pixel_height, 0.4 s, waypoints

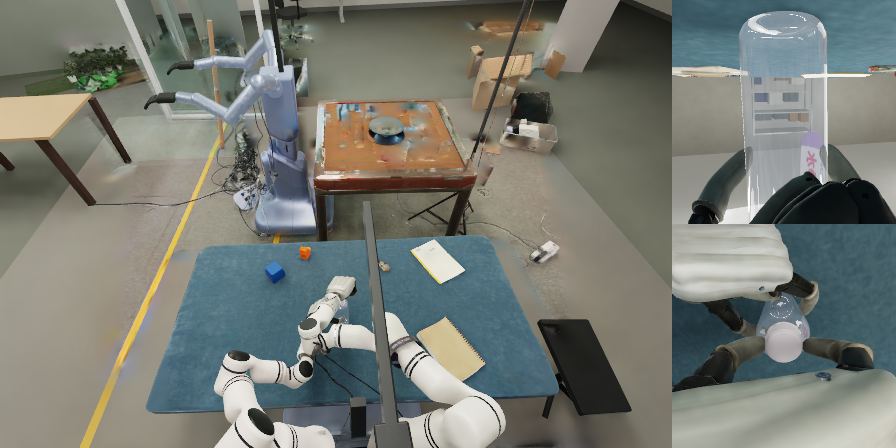R -10 1062 588, 0 100 2, 25 -2 97, 33, tips 5 98 123, -4 129 138, -16 84 83, -30 82 72, -46 85 63. L -8 1145 584, 93 24 26, -27 0 96, 50, tips 21 87 128, 36 131 143, 36 81 84, 45 81 68, 59 83 57. Camera 1236, -2 74 67, 100 3 0

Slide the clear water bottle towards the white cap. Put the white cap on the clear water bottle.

R341300174500500500512t500500500i500500500 L341312092500500500450t500500500i500500500
